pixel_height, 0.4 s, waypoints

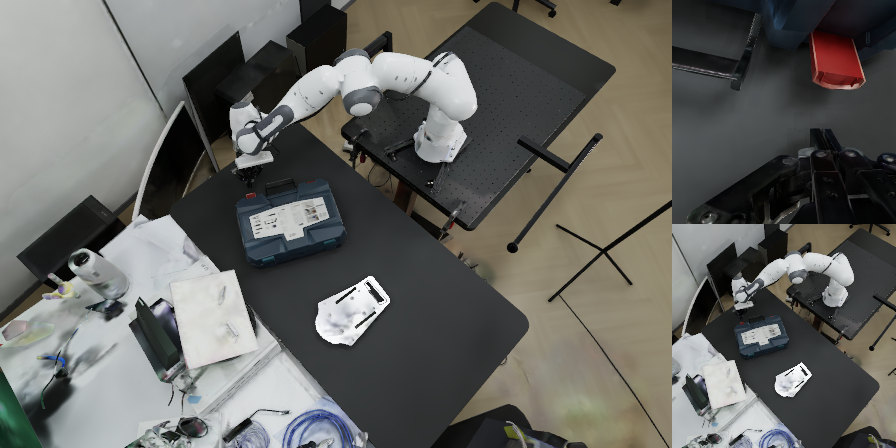R -351 1473 930, -4 92 -38, -88 -21 -42, 0. Camera 1520, 0 89 45, 100 0 0

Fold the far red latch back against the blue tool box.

R248190023497496501500
